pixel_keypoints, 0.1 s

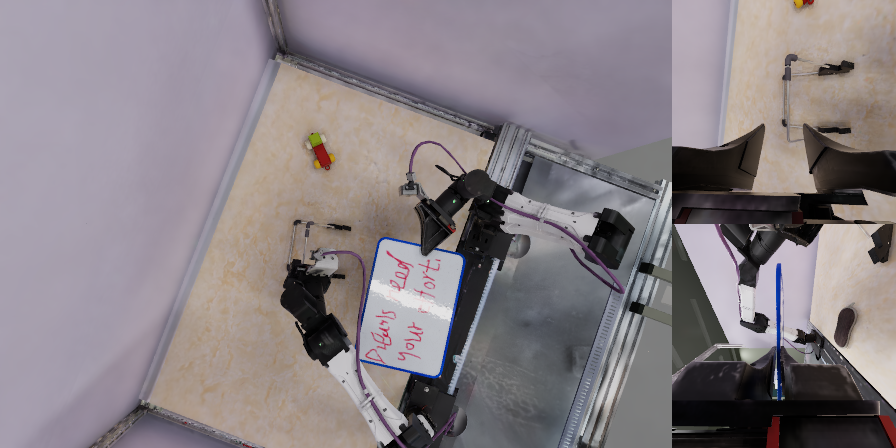R 210 60 881, -71 70 -3, 1 5 100, 5. L -86 111 967, -14 -69 71, 93 14 33, 60. Camera 1126, 0 -4 -100

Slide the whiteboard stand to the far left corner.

R622485500589538504586537496 L472620501481564500455560502
